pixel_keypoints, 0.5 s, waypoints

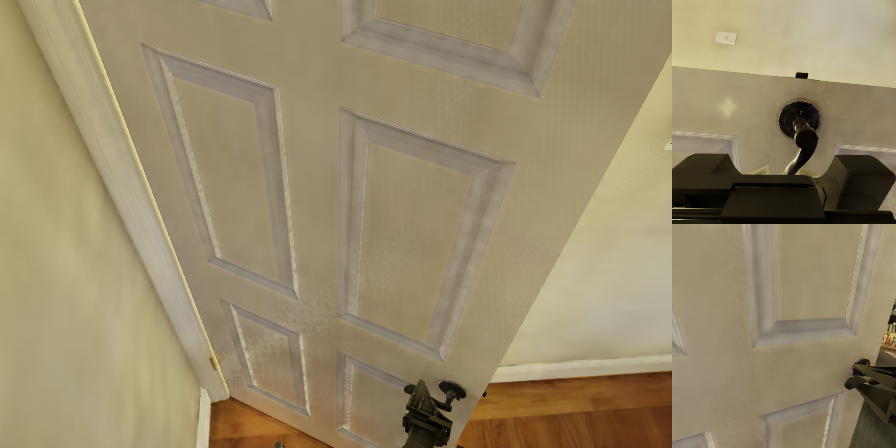R 187 370 1274, 45 -71 55, 8 64 76, 44. Camera 1370, 0 -61 -79

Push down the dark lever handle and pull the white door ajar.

R561821501581737500581757504
